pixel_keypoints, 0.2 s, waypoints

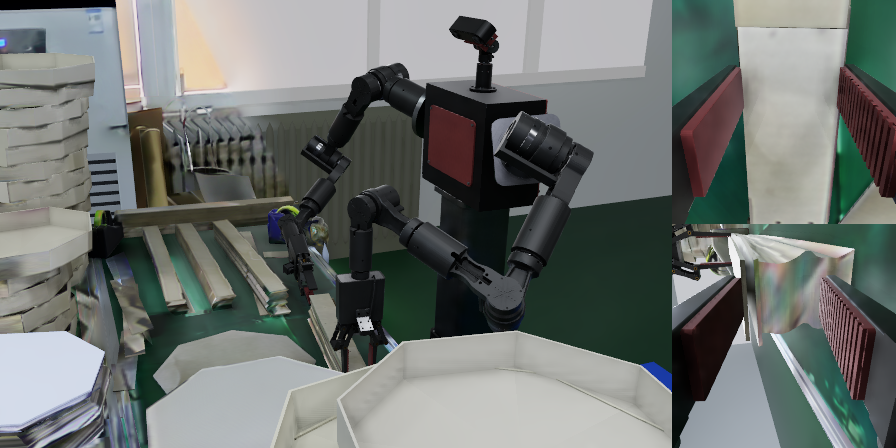R -63 185 2014, 24 53 -81, -5 84 54, 40. L 47 310 1606, -1 94 34, -97 8 -24, 49. Camera 920, 0 -94 -34

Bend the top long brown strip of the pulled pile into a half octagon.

R467565500477588499476619501 L521637509506715509534710508
